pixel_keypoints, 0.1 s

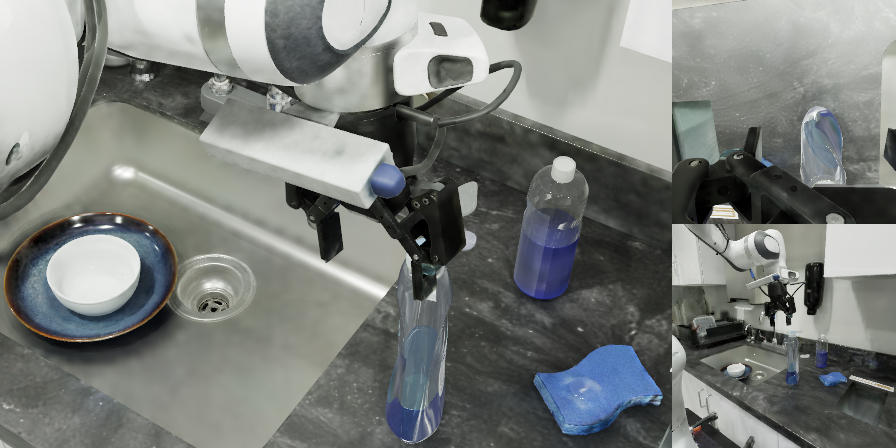R 32 40 802, 10 81 58, -77 -30 56, 88. Camera 873, 0 -71 -71

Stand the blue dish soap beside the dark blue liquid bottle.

R542460477617647515494586492
